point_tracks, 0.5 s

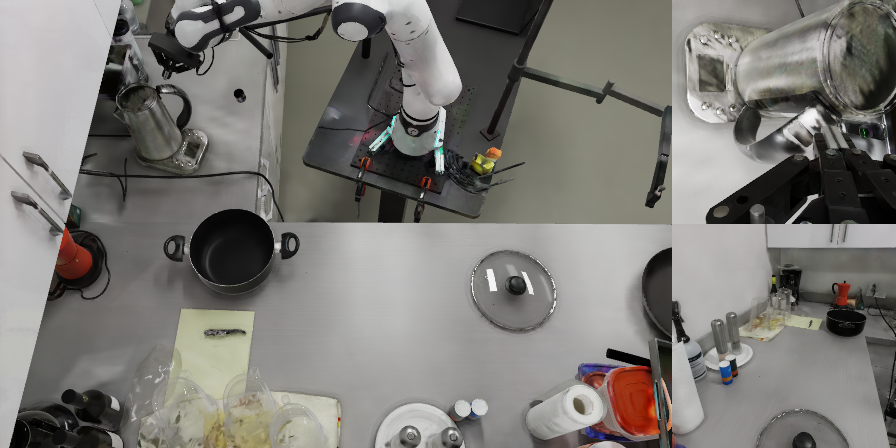R -494 -433 1598, -47 54 69, -87 -40 -28, 0. Camera 1518, 0 -46 -89
0: (177.7, 43.8, 1.515)
1: (169.8, 77.1, 1.601)
2: (163.2, 73.9, 1.596)

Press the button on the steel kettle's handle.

0: (188.5, 40.9, 1.531)
1: (178.0, 74.0, 1.614)
2: (171.9, 70.0, 1.609)
